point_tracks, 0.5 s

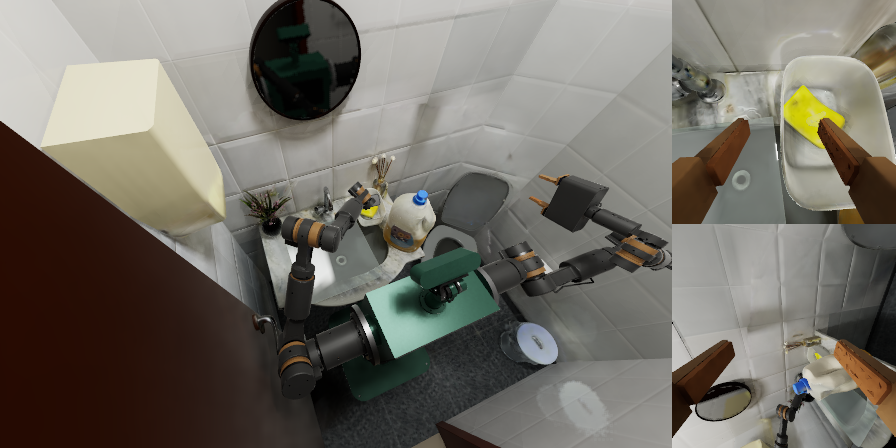R 660 -116 800, -33 -55 77, 9 79 60, 72. L 101 -98 1153, -6 -9 99, 97 -25 4, 48. Camera 1071, 0 -51 -86
0: (579.2, 206.5, 0.708)
1: (544.8, 175.5, 0.773)
2: (533.3, 200.4, 0.828)
10: (361.8, 203.3, 1.034)
11: (364.5, 201.2, 1.155)
12: (350.5, 204.8, 1.152)

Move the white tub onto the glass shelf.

0: (579.2, 206.4, 0.708)
1: (544.9, 175.4, 0.773)
2: (533.3, 200.4, 0.828)
10: (361.8, 203.4, 1.041)
11: (364.4, 201.5, 1.162)
12: (350.6, 205.0, 1.159)
